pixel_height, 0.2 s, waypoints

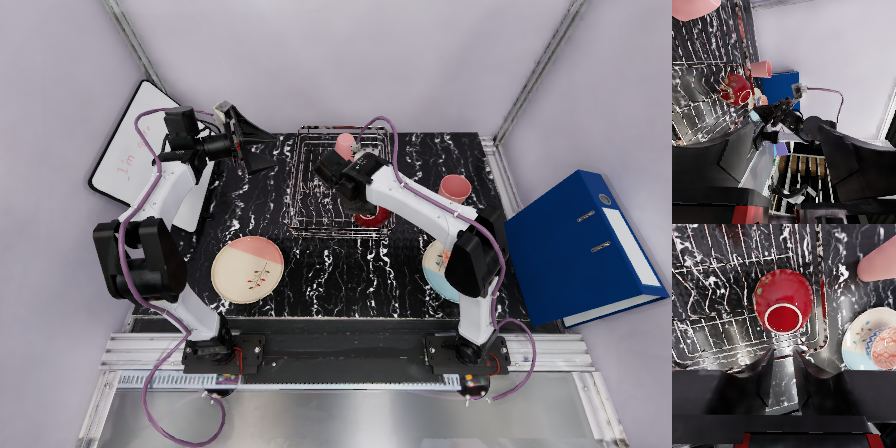R 67 684 451, 24 81 54, 97 -14 -21, 27. L -162 543 527, 91 14 39, 18 -98 -7, 86. Camera 854, -1 86 51, 100 1 0

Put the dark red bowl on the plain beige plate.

R365208166500500500540 L271150309499500500501
